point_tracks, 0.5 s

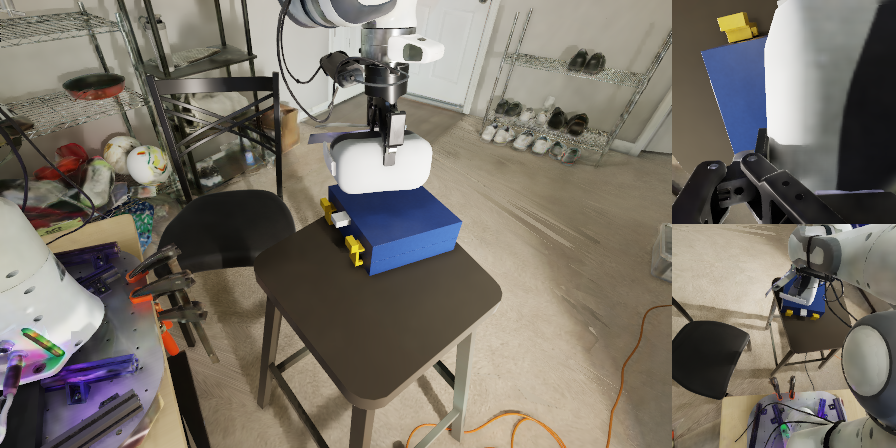R 90 -132 649, 3 84 55, -19 -53 83, 76. Camera 441, 3 -77 -64
0: (385.5, 91.3, 0.584)
1: (390.2, 165.7, 0.609)
2: (375.2, 147.7, 0.689)

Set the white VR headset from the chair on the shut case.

0: (410.0, 96.5, 0.574)
1: (407.5, 167.3, 0.620)
2: (396.6, 155.5, 0.665)
